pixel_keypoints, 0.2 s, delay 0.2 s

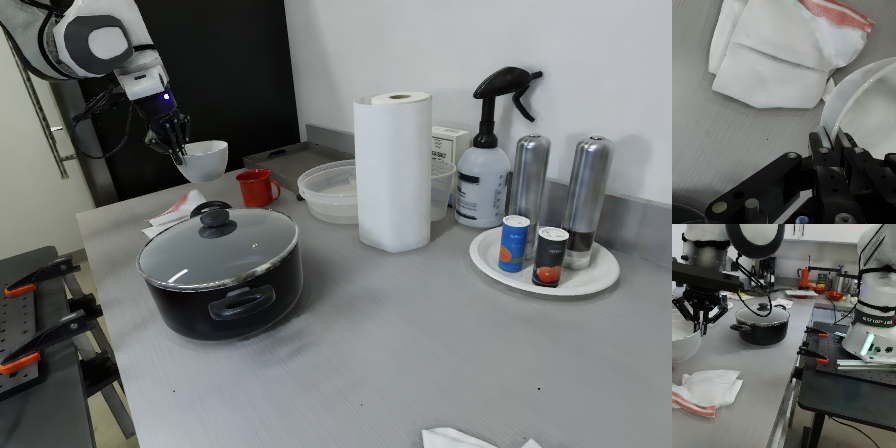R -346 -143 875, 17 78 60, 37 -61 70, 7. Camera 396, -9 -89 -44

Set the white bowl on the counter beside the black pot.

R326307307351404326357396323
